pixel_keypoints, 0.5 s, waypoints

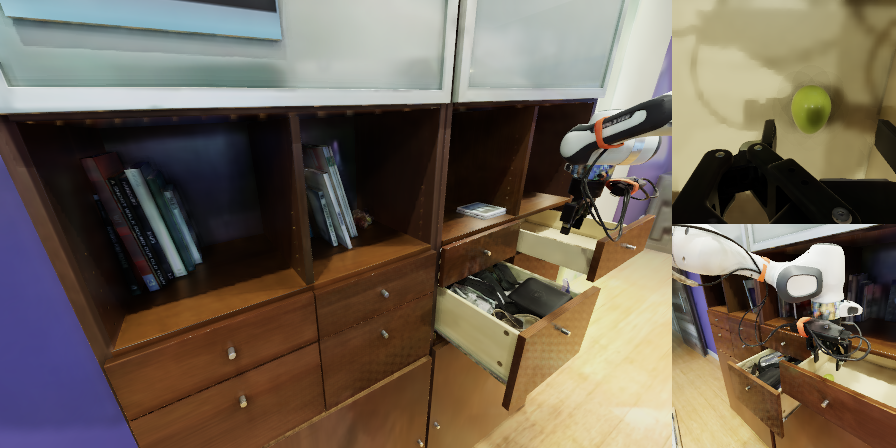R 733 20 845, 2 92 40, -86 22 -46, 75. Camera 309, -6 -94 -34

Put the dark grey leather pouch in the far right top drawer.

R732461366720511399689515425
